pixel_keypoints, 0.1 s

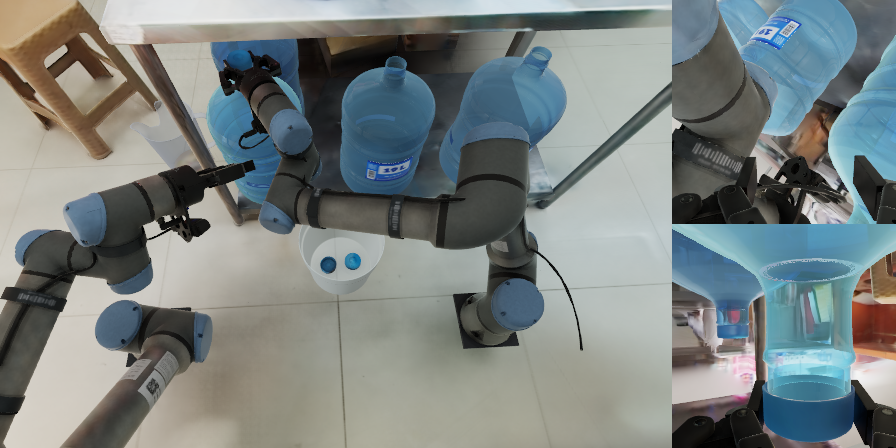R -230 -387 831, -48 -71 52, -87 44 -21, 57. L -202 -123 754, 63 -39 67, -73 -2 68, 67. Camera 1181, 0 -43 -90

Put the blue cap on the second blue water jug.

R423299510416255507393267511 L356441500395418503419412497
